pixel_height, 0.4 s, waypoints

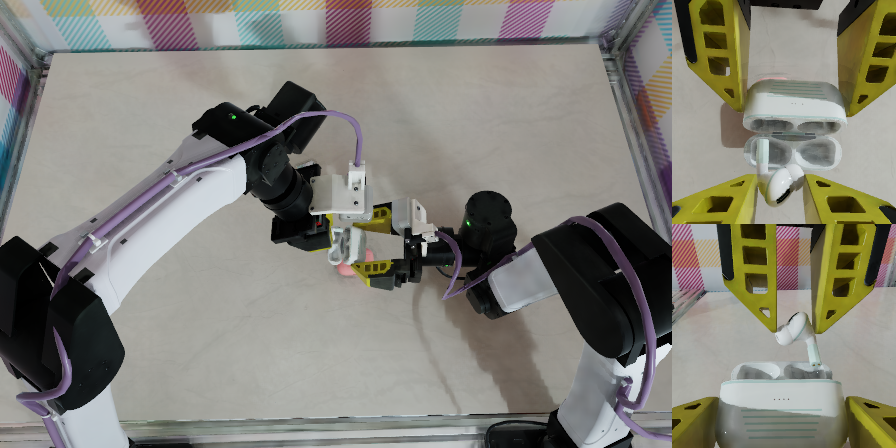R 30 706 294, -100 7 5, 5 1 100, 60. L -19 674 305, 43 90 -6, -2 -6 -100, 22. Camera 812, -1 91 42, 100 1 0

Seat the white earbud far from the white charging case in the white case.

R359246106500500500459 L325232135499500500493
